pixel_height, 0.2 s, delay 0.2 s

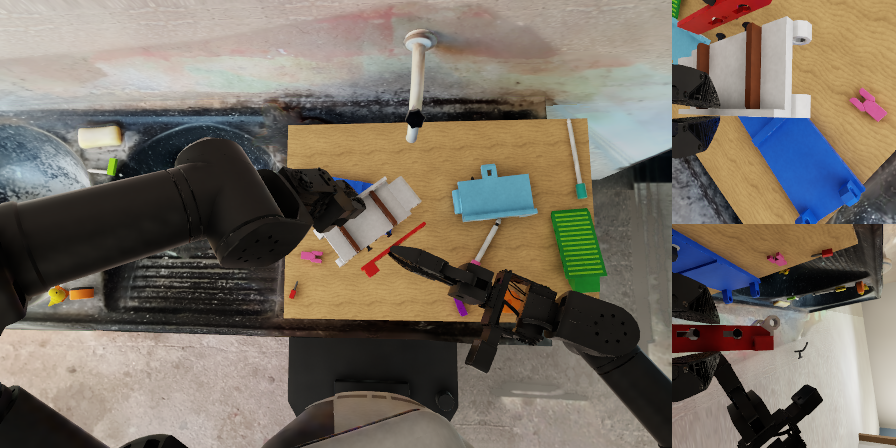R 41 725 36, -92 -2 40, 8 -99 11, 28. L -27 718 132, 33 93 19, -59 5 80, 6. Camera 890, -9 99 12, 100 9 0

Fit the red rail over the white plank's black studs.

R393253165501500501472 L356199172500500500494
